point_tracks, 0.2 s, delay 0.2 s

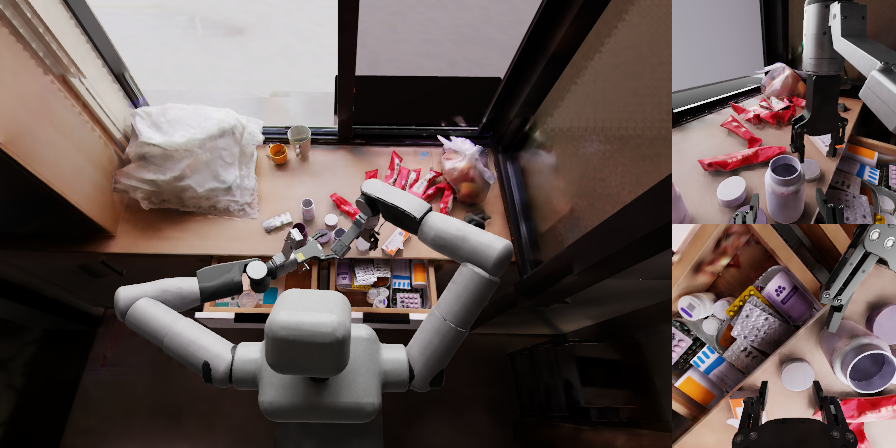R 94 58 1169, 1 46 89, -69 -64 34, 53. L -19 61 1162, 80 -35 49, 56 73 -39, 70. Camera 1298, 0 -46 -89
0: (367.2, 224.9, 1.063)
1: (372.6, 249.1, 1.157)
2: (356.7, 234.6, 1.181)
10: (298.9, 257.3, 1.104)
11: (337.9, 253.2, 1.144)
12: (322.7, 232.4, 1.179)

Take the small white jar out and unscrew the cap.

0: (367.7, 225.4, 1.053)
1: (371.9, 248.9, 1.149)
2: (357.6, 235.7, 1.171)
10: (296.4, 257.1, 1.096)
11: (335.8, 252.7, 1.136)
12: (320.4, 231.7, 1.171)
